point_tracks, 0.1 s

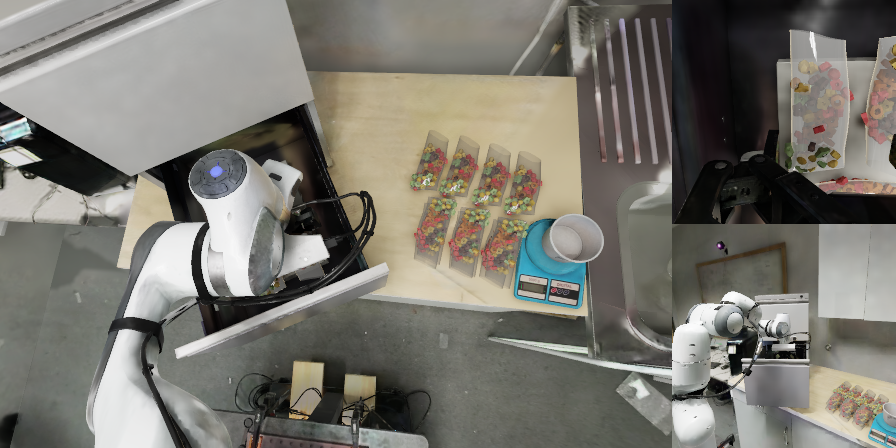R -94 31 755, 12 26 96, -93 35 2, 82. Camera 952, -11 -24 -96
0: (273.4, 224.1, 0.640)
1: (313.4, 230.5, 0.753)
2: (266.9, 248.1, 0.756)

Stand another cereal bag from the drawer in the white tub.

0: (275.7, 225.8, 0.663)
1: (314.0, 231.0, 0.777)
2: (269.4, 248.4, 0.779)
